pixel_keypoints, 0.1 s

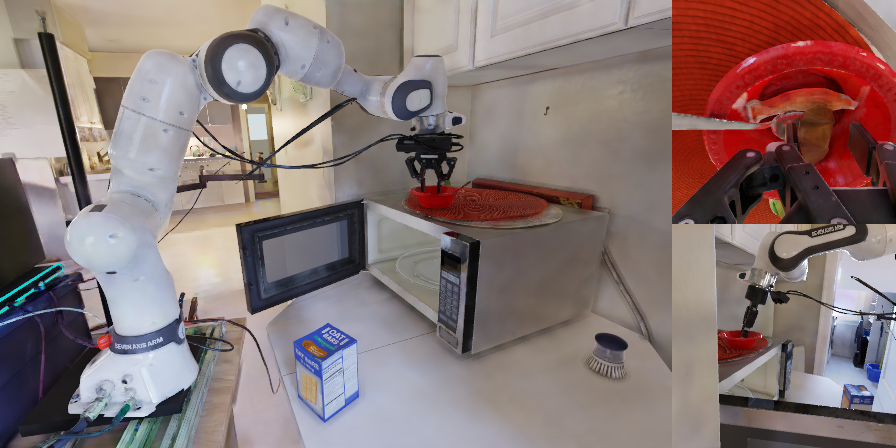R 275 -103 943, 17 84 51, -86 -12 49, 43. Camera 537, -4 -96 -27

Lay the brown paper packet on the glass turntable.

R594395511605454513587452509
